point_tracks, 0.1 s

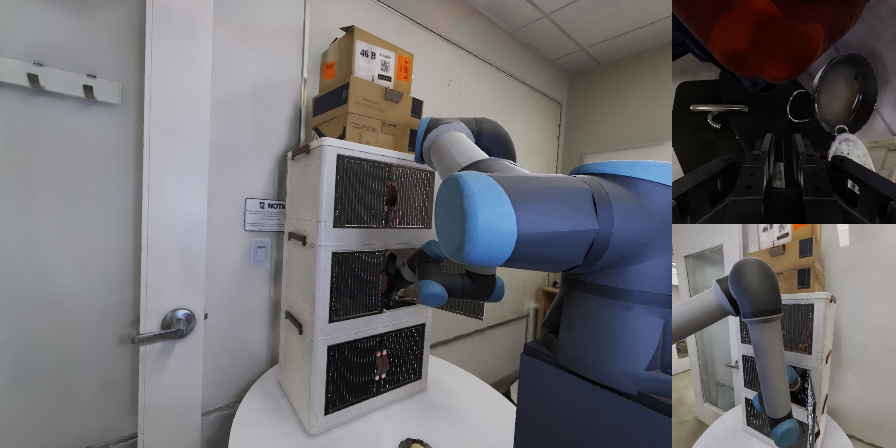R 174 260 1000, -45 63 64, 27 -58 77, 17. Camera 626, 5 -100 -4
0: (402.4, 277.9, 0.924)
1: (382.1, 297.9, 0.986)
2: (383.4, 290.1, 1.014)

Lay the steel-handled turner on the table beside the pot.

0: (403.1, 279.9, 0.905)
1: (383.2, 300.9, 0.966)
2: (384.4, 293.0, 0.995)
